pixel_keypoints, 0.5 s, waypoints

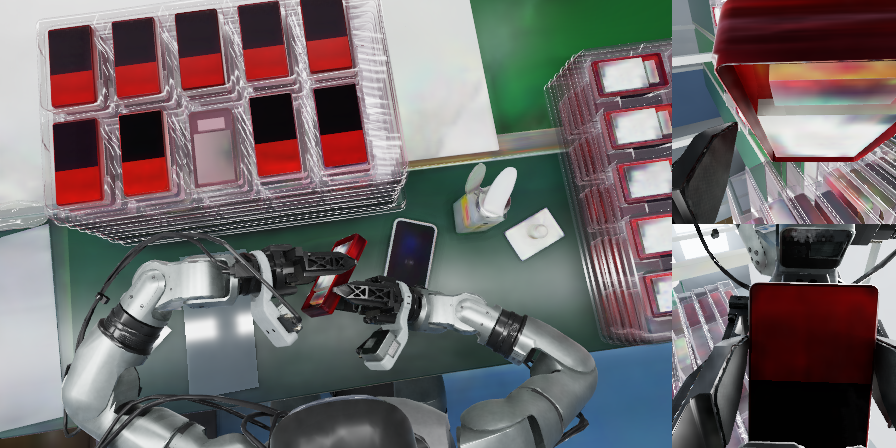R -8 90 642, -88 -18 -44, 47 -24 -85, 59. L -4 57 652, 87 -2 49, -47 24 85, 80. Camera 864, 0 -17 -99

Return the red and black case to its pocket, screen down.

R569619500487606474501601528 L412576504492567466506560547
